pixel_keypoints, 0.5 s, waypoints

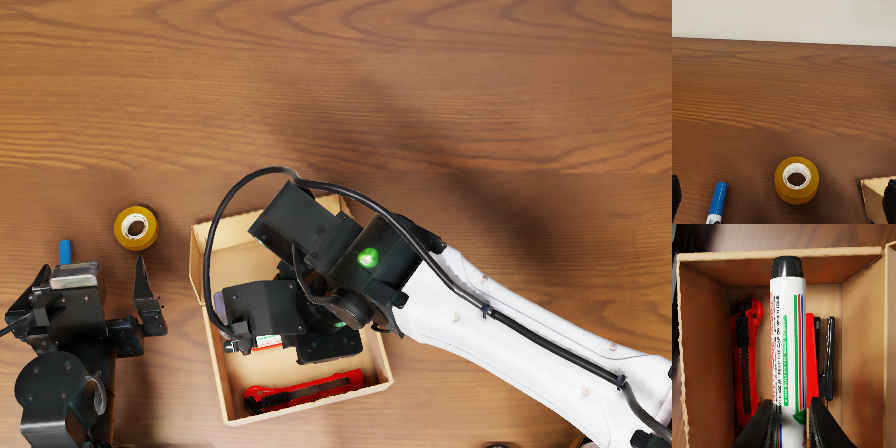R -49 113 759, -38 40 84, -24 -92 33, 14. L -260 50 771, -13 -80 58, 99 -8 11, 93. Camera 908, 3 -33 -94

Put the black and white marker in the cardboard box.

R498650652466719630461684628 L252723500
